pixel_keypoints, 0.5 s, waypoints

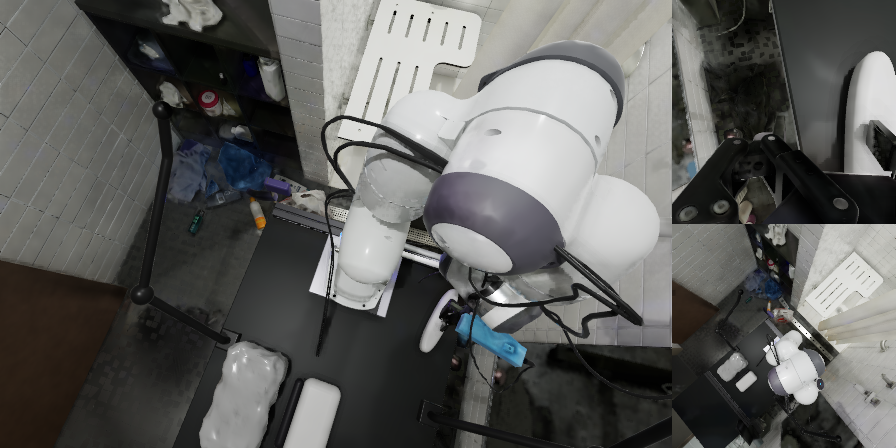R 297 277 864, -25 63 74, -85 -51 14, 64. Camera 1390, 0 -30 -95

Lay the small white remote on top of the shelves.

R644606484633656484600624487
